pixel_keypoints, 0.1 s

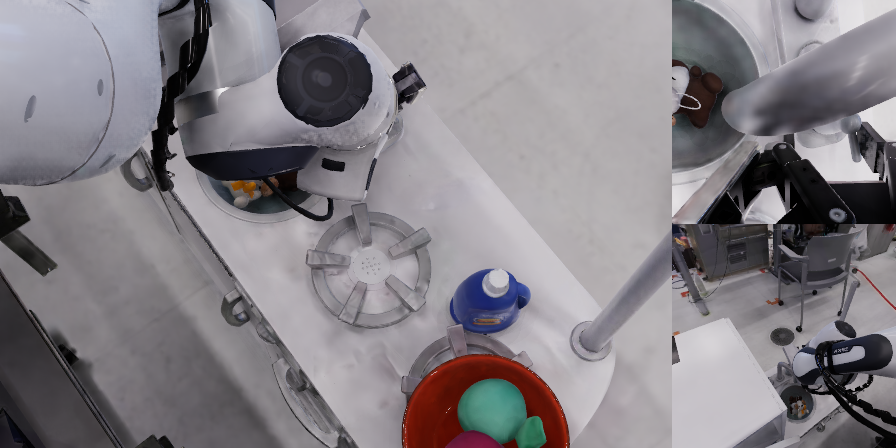R 37 -114 1035, 13 -2 99, 83 -54 -12, 51. Camera 983, 0 -35 -94

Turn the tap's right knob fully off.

R523330498507383498565326498
